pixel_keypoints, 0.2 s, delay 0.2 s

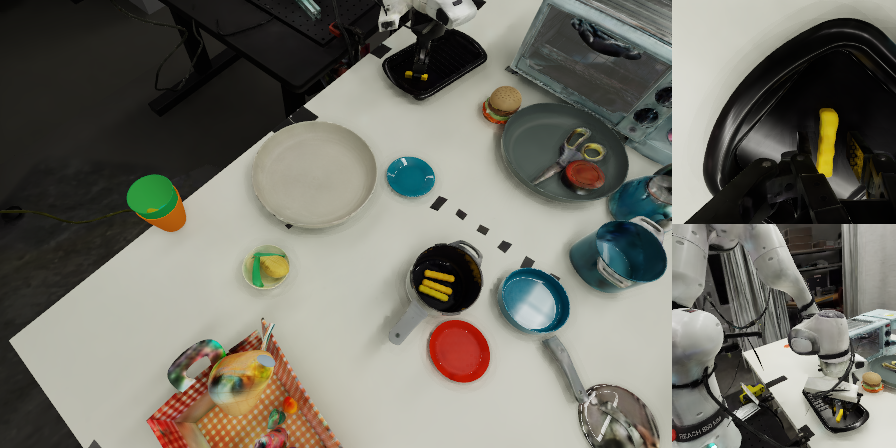R 193 -360 890, 0 45 89, 20 -87 44, 32. Camera 654, 0 -45 -89

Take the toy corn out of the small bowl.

R595170427581268427585231444
